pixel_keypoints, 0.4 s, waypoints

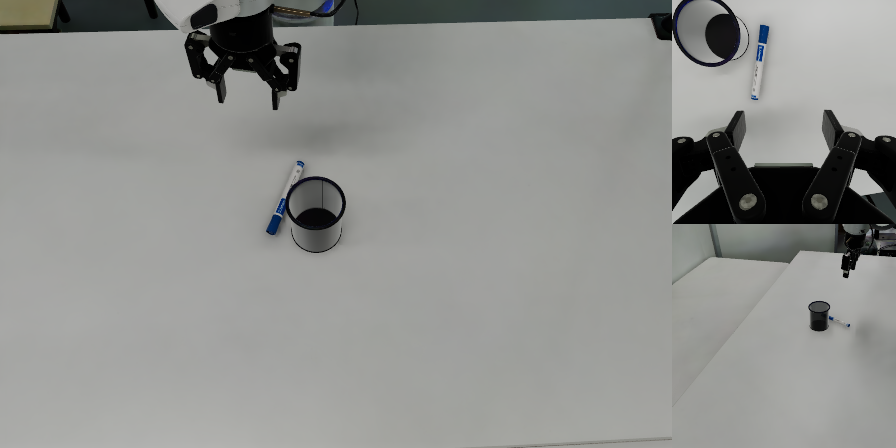R -120 -172 777, -5 51 86, -99 -14 2, 72. Camera 852, 2 -43 -90

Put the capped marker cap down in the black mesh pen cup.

R462303717480396680441379686
